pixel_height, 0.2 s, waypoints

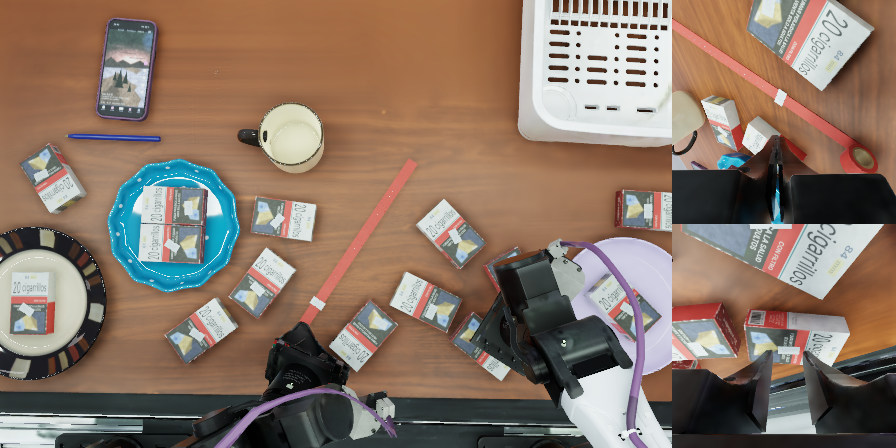R 200 802 -105, 0 100 4, 85 2 -53, 30. L -62 776 -91, 34 83 44, -20 53 -83, 0. Camera 844, -2 100 8, 100 2 0

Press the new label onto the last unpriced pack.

R491339048503500501499 L305333068500500501500
